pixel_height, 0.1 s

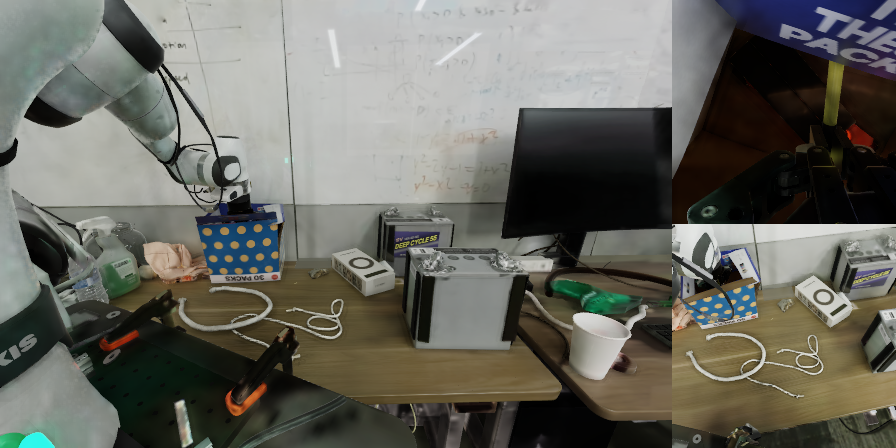R -330 345 915, -3 98 18, 90 -5 43, 11. Camera 492, 0 31 95, 100 1 0

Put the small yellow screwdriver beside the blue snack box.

R245236150501499500489
